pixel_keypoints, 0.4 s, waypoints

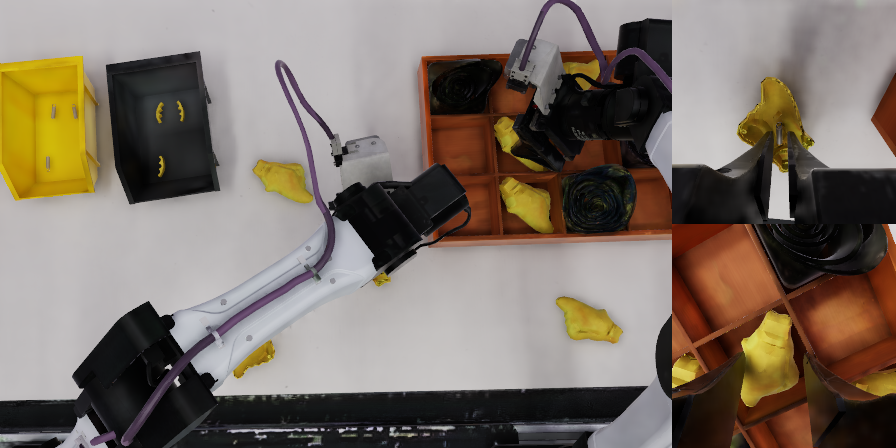R 250 -122 843, -60 -11 79, 43 -88 20, 49. L 44 37 834, -6 -8 100, 98 -21 4, 11. Camera 863, 0 -19 -98

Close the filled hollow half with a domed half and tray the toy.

R798364407692390423719304411 L539553460542526464522532466
